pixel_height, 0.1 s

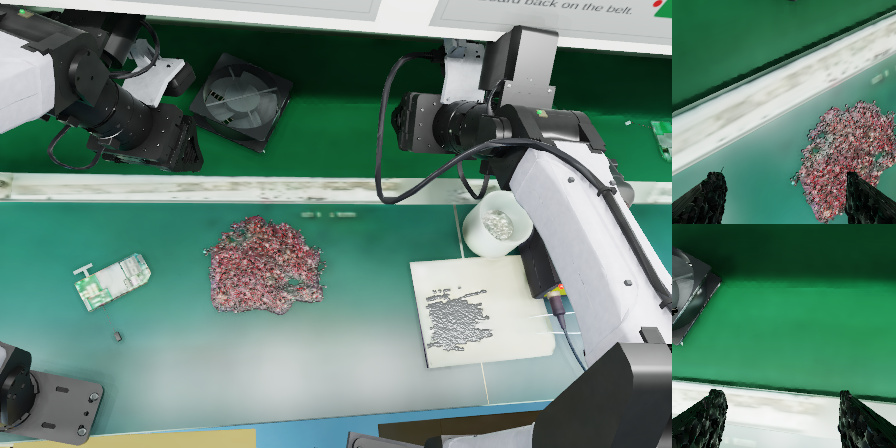R 214 551 381, -20 79 58, 98 14 16, 57. L -85 607 322, 47 88 9, 86 -42 -29, 59. Camera 718, 18 91 37, 98 -19 0

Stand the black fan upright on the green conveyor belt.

R385114148505493507499 L186146101498506485499
